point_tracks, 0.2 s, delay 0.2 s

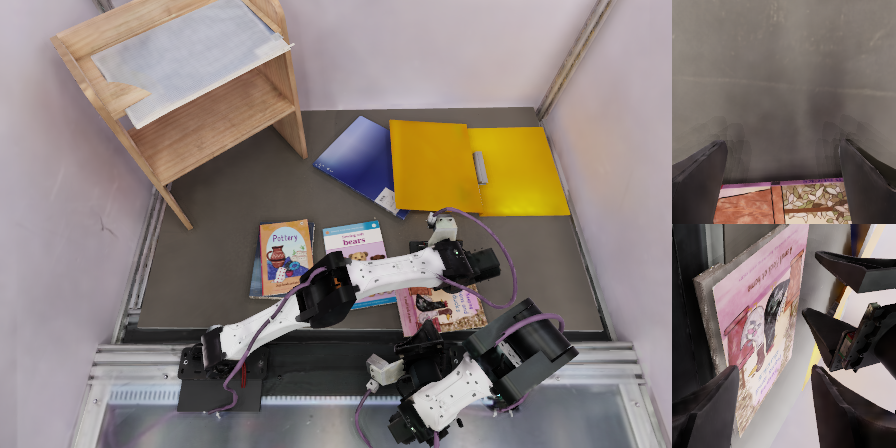R 201 241 894, -12 -54 83, -14 -82 -55, 45. L 229 109 993, -3 -19 98, 100 -4 2, 69. Camera 954, -4 -48 -87
0: (445.1, 378.4, 0.794)
1: (426.5, 341.8, 0.912)
2: (426.0, 322.2, 0.877)
10: (442.4, 284.6, 0.876)
11: (446.3, 267.4, 0.994)
12: (410.6, 268.8, 0.992)

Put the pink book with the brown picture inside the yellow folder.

0: (441.1, 376.6, 0.818)
1: (423.0, 341.8, 0.936)
2: (422.8, 322.4, 0.901)
10: (440.0, 283.7, 0.884)
11: (444.8, 266.9, 1.002)
12: (409.0, 268.7, 1.001)
